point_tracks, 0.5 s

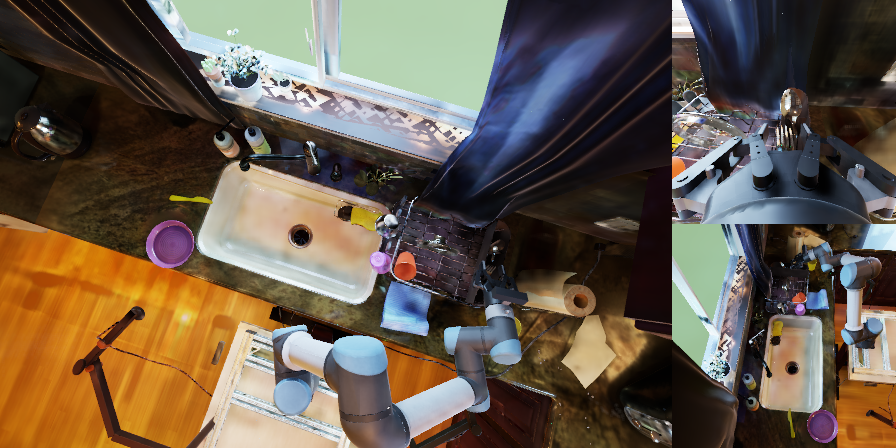R 512 144 1074, 19 -72 67, 98 22 -4, 51. Camera 1271, 0 -16 -99
0: (497.3, 299.9, 0.994)
1: (481.2, 265.5, 1.075)
2: (502.7, 270.3, 1.073)

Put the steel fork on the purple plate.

0: (497.2, 299.8, 0.994)
1: (488.9, 267.2, 1.074)
2: (495.0, 268.5, 1.074)
